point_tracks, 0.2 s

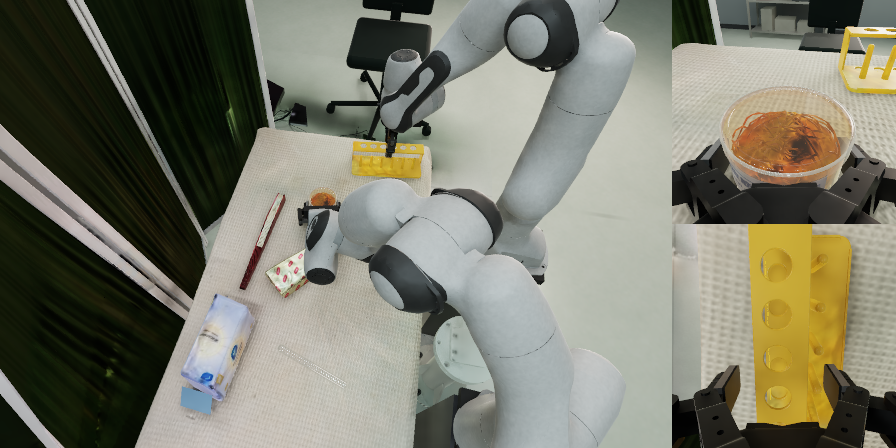R 172 -254 1241, 0 52 85, -6 85 -52, 64. L -42 -62 1179, -1 -58 82, 100 -2 1, 85. Camera 1002, 0 -52 -85
0: (393.5, 117.9, 1.139)
1: (388.5, 136.5, 1.263)
2: (388.9, 155.7, 1.220)
10: (321.8, 226.6, 1.082)
11: (339.4, 203.7, 1.180)
12: (305.5, 204.2, 1.179)

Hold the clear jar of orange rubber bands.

0: (393.5, 117.9, 1.139)
1: (388.6, 136.6, 1.263)
2: (388.9, 155.7, 1.219)
10: (322.4, 227.2, 1.081)
11: (340.1, 204.3, 1.179)
12: (306.1, 204.8, 1.178)
